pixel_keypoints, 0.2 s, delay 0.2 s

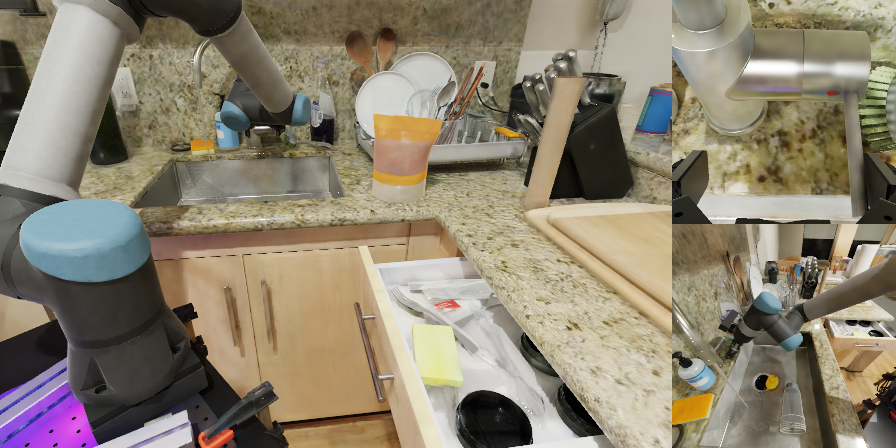R -237 -293 1188, -7 38 92, 99 -5 10, 85. Camera 358, 0 -88 -47

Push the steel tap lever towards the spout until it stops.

R427325490415363491447362491
